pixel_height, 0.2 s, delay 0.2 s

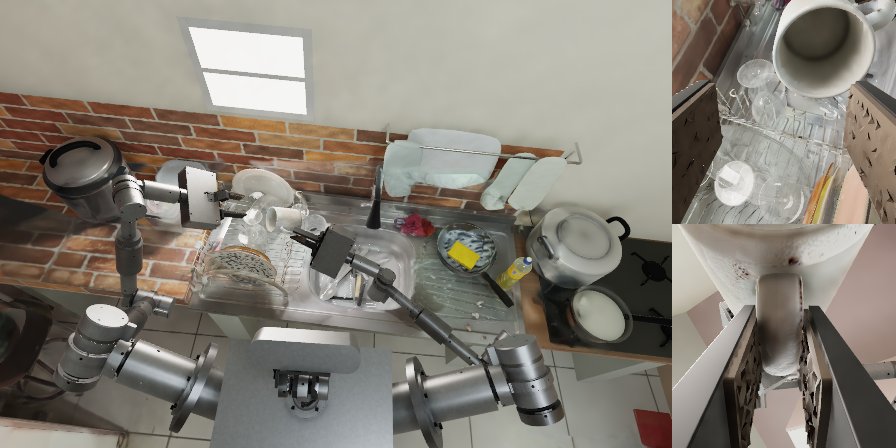R -91 976 548, -91 -22 34, -37 82 -44, 13. L -246 891 587, 68 68 28, 20 19 -96, 47. Camera 1328, 2 86 51, 100 -3 0

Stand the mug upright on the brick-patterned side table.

R293232371487496512487 L245202451503507494499
